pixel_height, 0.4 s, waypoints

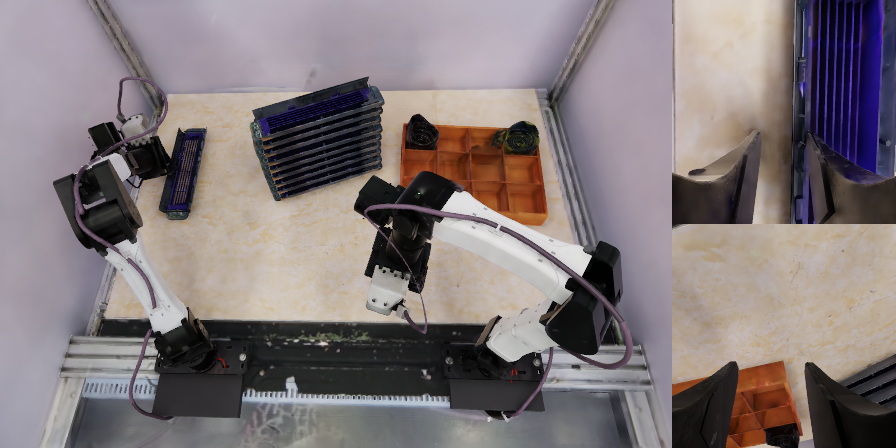R 75 772 337, -13 99 -9, -95 -10 31, 50. L -506 931 697, 18 66 73, 97 -26 0, 34. Camera 956, -5 88 48, 100 6 0

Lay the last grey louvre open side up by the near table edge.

R397260184500500500501 L169166025500500500501
